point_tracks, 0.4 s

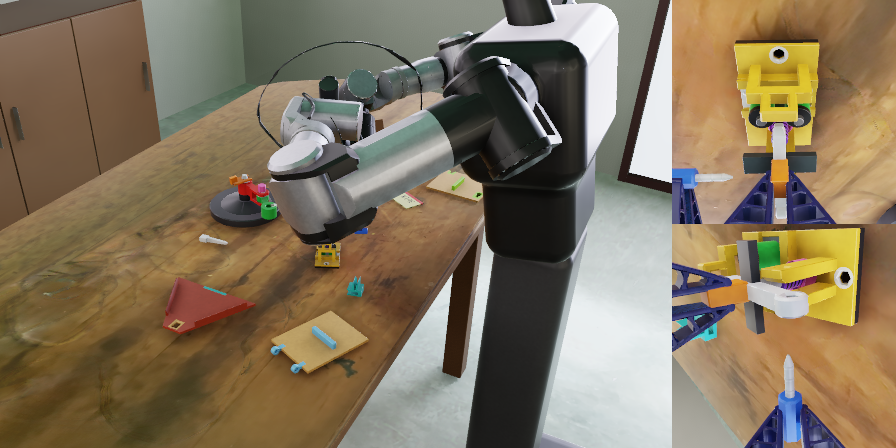R 47 6 1423, -3 98 -21, 3 21 98, 11. L -17 6 1390, 1 69 72, -100 -1 3, 9. Camera 788, 0 -86 -51
0: (360.6, 169.9, 1.449)
1: (359.2, 225.1, 1.408)
2: (359.2, 228.4, 1.439)
10: (326.5, 182.4, 1.303)
11: (320.3, 226.8, 1.391)
12: (334.8, 227.0, 1.390)

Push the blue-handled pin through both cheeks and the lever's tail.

0: (354.4, 171.8, 1.451)
1: (352.7, 227.2, 1.414)
2: (352.8, 229.5, 1.433)
10: (326.4, 182.4, 1.303)
11: (322.5, 226.8, 1.390)
12: (332.6, 227.0, 1.390)
